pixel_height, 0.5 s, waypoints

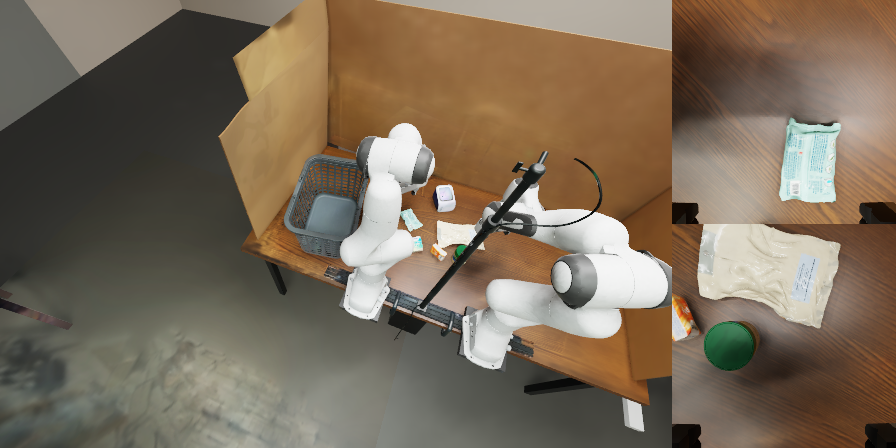R 644 1049 630, 5 99 -10, 98 -4 17, 78. L 327 1132 891, 6 98 -17, 91 2 41, 77. Camera 1300, 0 84 54, 100 0 0

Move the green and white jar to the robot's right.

R466243150487434499500 L392174329500502498501
